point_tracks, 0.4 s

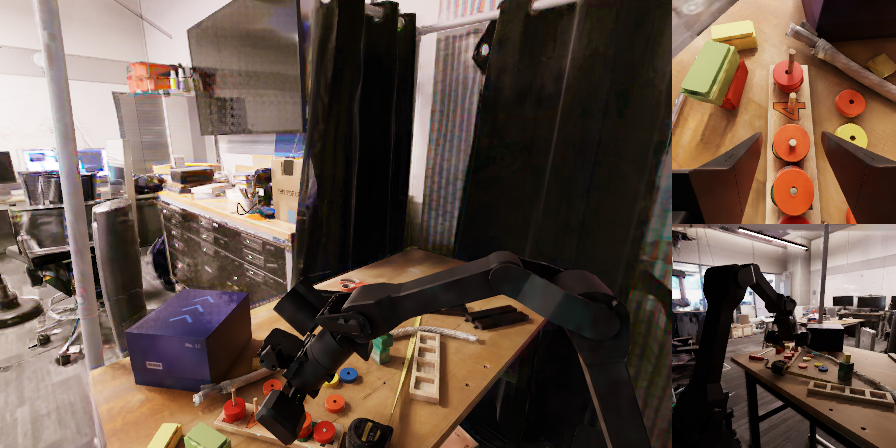R -95 301 542, -57 74 36, 27 -24 93, 53. Camera 480, -1 -97 -25
0: (318.3, 362.7, 0.499)
1: (268.4, 423.4, 0.508)
2: (287.5, 389.7, 0.576)

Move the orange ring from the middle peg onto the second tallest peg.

0: (318.1, 368.4, 0.503)
1: (269.0, 428.9, 0.511)
2: (287.6, 395.3, 0.579)
